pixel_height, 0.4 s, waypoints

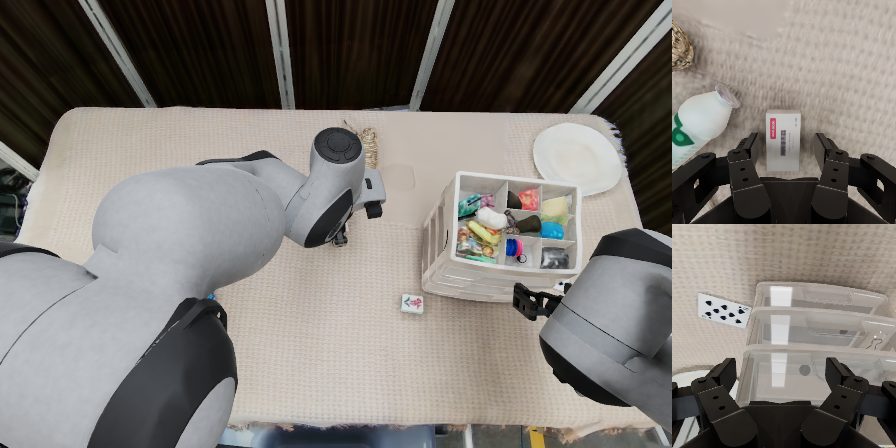R 370 693 154, 0 83 56, -100 1 0, 78. L 11 832 321, 0 100 0, 18 0 -98, 50. Camera 853, 2 93 37, 100 -2 0

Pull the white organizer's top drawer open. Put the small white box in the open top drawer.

R541288150498500501500 L335226017500499500499
